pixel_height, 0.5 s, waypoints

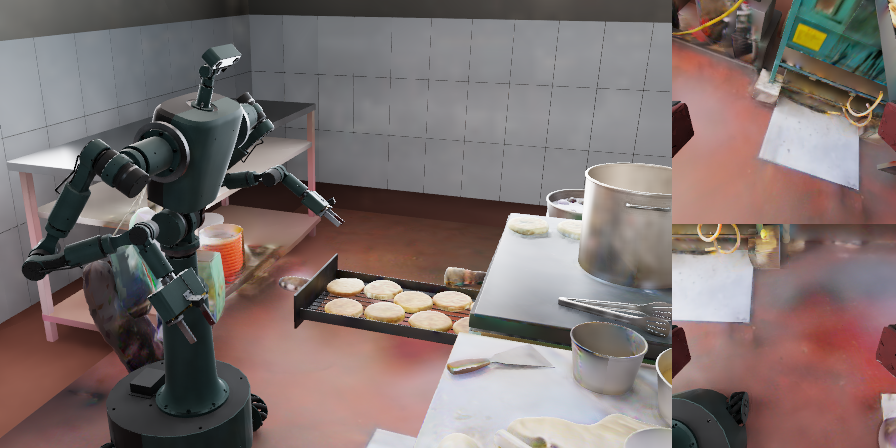R -338 827 1497, 52 83 -17, -33 1 -94, 86. L 9 820 2265, 76 59 -26, -12 -27 -96, 86. Base. Head 0 45. Camera 950, 0 34 94, 100 0 0

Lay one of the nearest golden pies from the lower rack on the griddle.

R201329122 L338222129 B516499483
